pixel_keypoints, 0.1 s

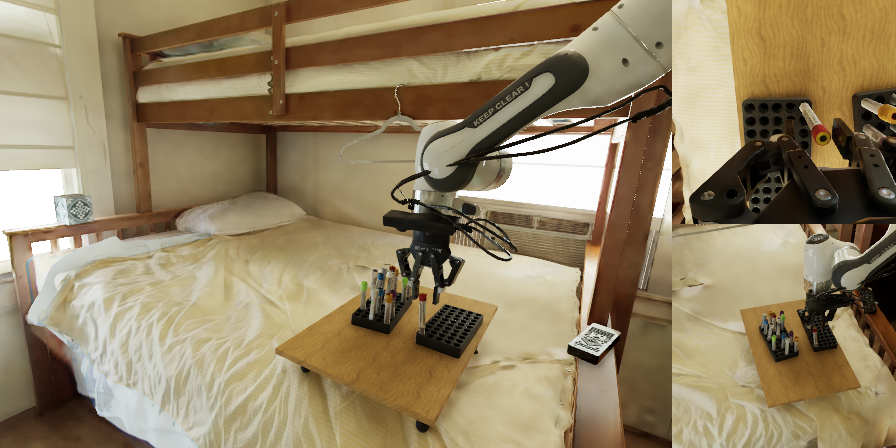R 186 149 749, -5 99 12, -81 -12 58, 40. Camera 617, 3 -98 -22

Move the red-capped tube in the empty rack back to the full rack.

R593521502601612505577602500
